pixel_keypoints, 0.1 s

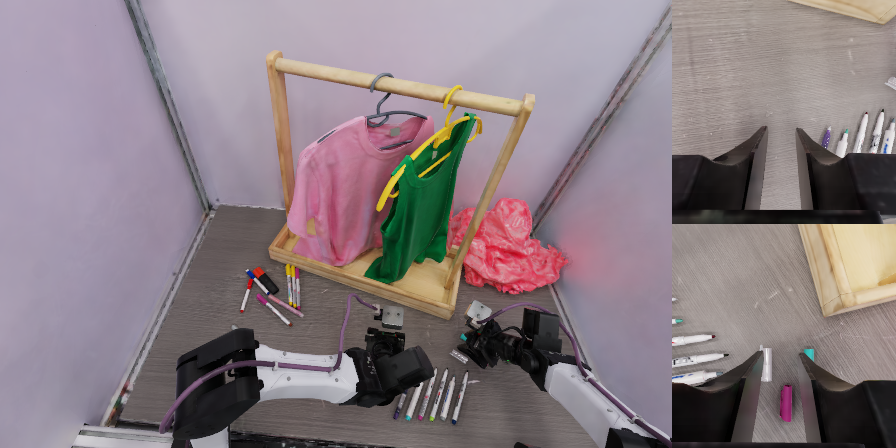R 317 288 826, -59 -3 80, 60 -68 42, 31. L 116 303 786, 22 -14 97, 97 8 -21, 27. Camera 864, 1 -69 -73

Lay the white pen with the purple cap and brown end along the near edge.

R678696498623684497633655499 L535713522545670525523670519
